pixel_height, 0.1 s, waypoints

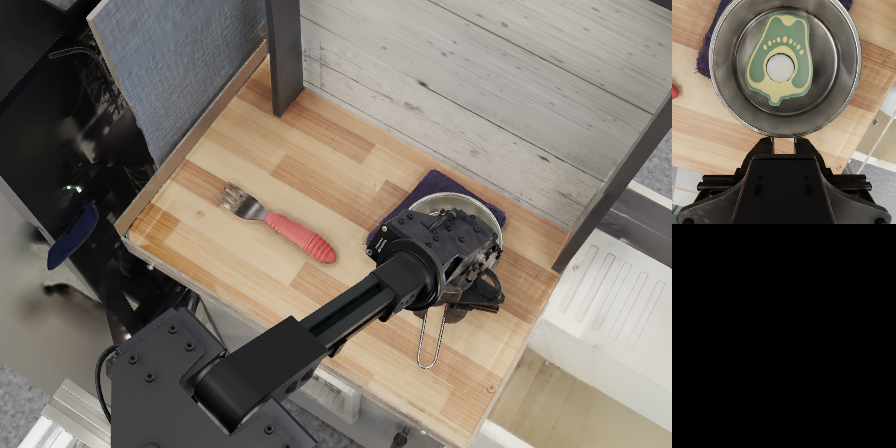R 90 722 222, 0 100 0, 98 0 -22, 20. Camera 771, 0 92 39, 100 0 0

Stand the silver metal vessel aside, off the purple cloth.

R436304052500500500485
